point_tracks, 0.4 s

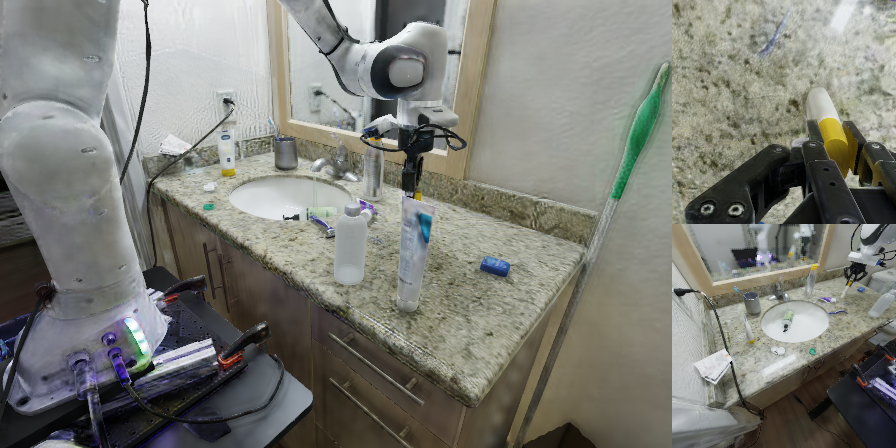R 169 -58 800, -1 90 44, 36 -41 84, 21. Camera 398, 1 -90 -44
0: (415.5, 146.5, 0.747)
1: (408.1, 202.0, 0.783)
2: (411.4, 195.7, 0.817)

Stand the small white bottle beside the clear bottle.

0: (400.6, 131.0, 0.719)
1: (395.3, 187.8, 0.763)
2: (396.7, 184.8, 0.780)
